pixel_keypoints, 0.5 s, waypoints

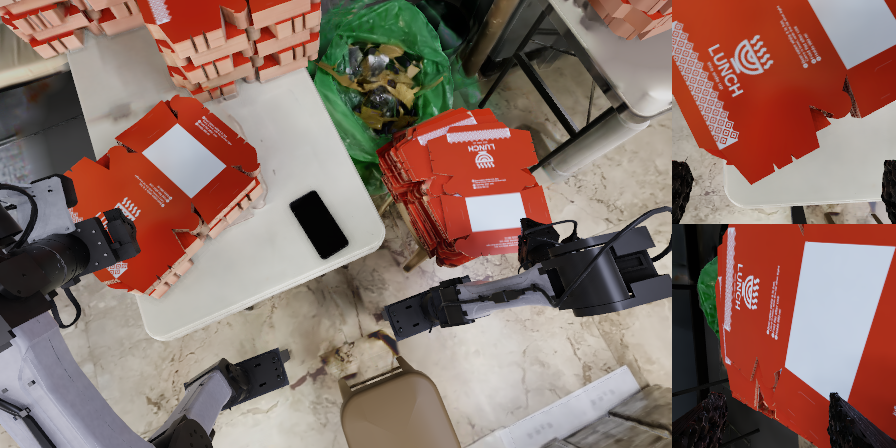R 466 14 880, 0 -60 80, 18 79 59, 51. L -352 20 527, -18 -21 96, 94 -34 10, 94. Camera 984, 0 -27 -96

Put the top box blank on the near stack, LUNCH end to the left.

R701606599700538570687559573
